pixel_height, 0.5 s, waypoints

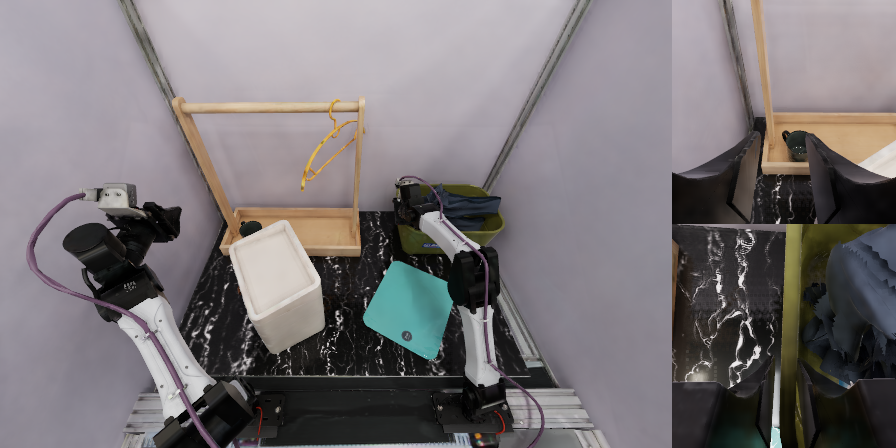R 247 728 714, 2 64 77, 100 -8 4, 18. L -398 411 438, 0 -9 100, 100 1 0, 38. Camera 869, -1 73 69, 100 1 0

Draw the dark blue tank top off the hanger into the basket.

R401218145501498499482 L167209457500500500501
